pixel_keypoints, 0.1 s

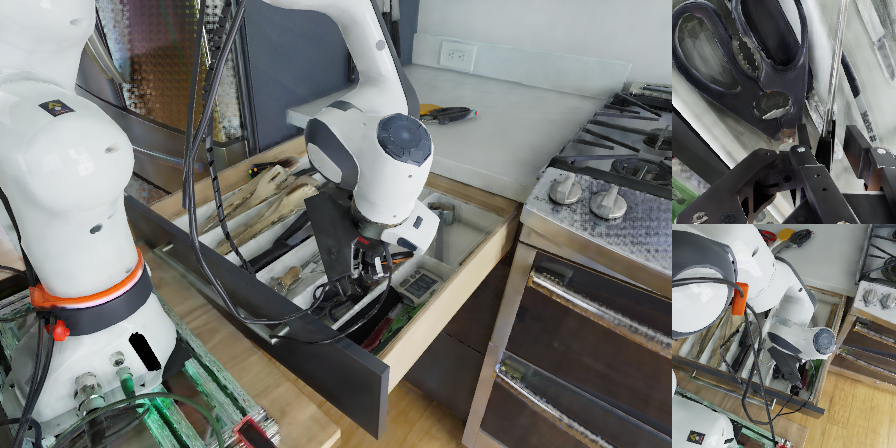R 46 74 790, -11 51 85, -27 -84 47, 32. Camera 412, -2 -82 -57

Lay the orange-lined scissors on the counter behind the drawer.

R537516512530583509521543512
